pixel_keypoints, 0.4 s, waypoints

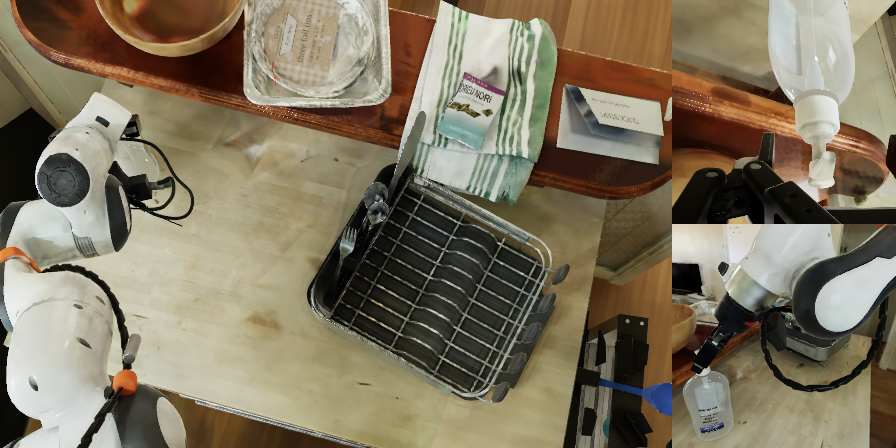R -398 -171 1371, -12 -33 94, -98 20 -5, 70. Camera 1518, 0 -28 -96

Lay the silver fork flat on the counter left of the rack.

R268430456314401461256410462
